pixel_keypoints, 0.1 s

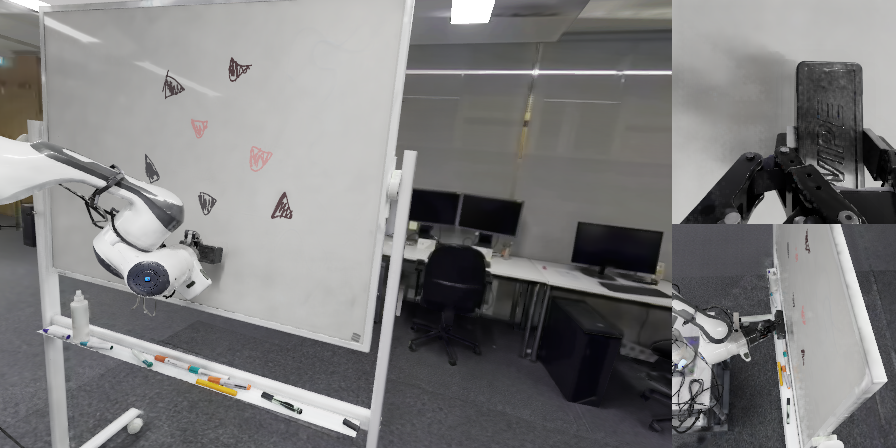R -393 80 932, -15 -6 99, 14 -99 -4, 50. Camera 699, 10 -98 -19

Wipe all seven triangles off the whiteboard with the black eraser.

R360531524371524521372510518
